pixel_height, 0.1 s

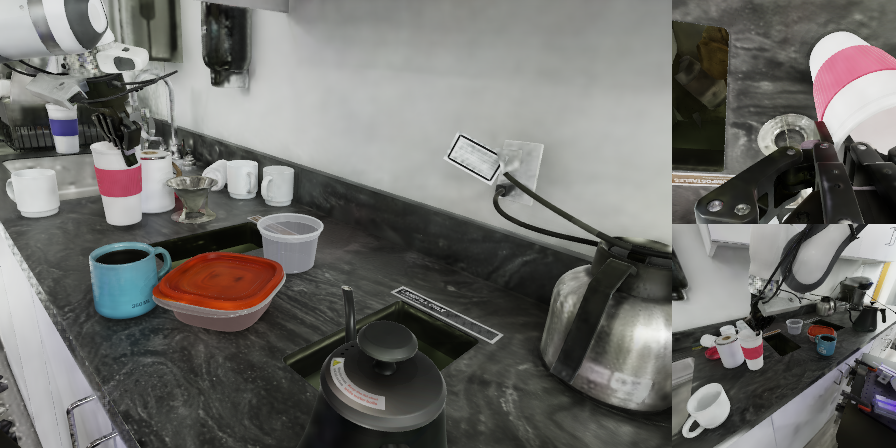R -394 202 851, 10 96 26, -80 -8 60, 9. Camera 351, 2 34 94, 100 -6 0

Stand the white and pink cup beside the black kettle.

R129156154500499500491
